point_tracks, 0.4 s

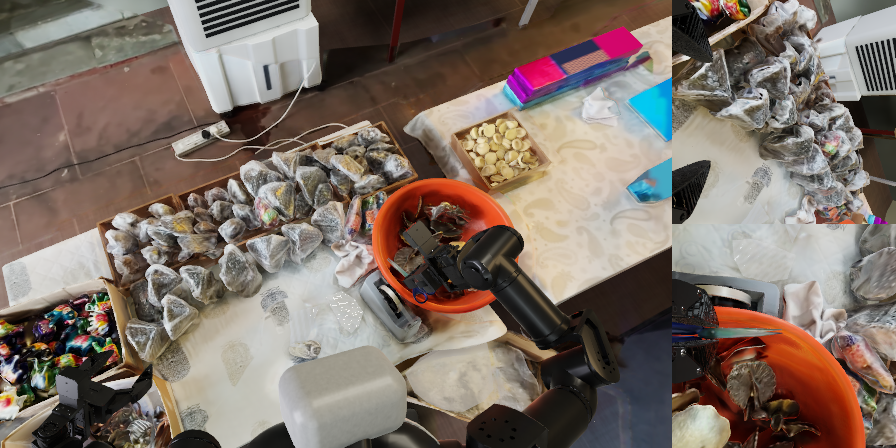R 194 139 1289, -27 17 95, 73 -60 32, 12. L -456 299 1118, 25 -44 86, 95 28 -13, 92. Camera 1389, 1 -42 -91
0: (430.9, 273.5, 1.175)
1: (405.9, 281.1, 1.284)
2: (414.3, 273.3, 1.294)
10: (99.3, 394.7, 1.015)
11: (156.9, 363.8, 1.111)
12: (112.5, 348.0, 1.126)

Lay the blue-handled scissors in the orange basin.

0: (461.7, 237.0, 1.241)
1: (436.3, 249.0, 1.348)
2: (439.7, 243.4, 1.356)
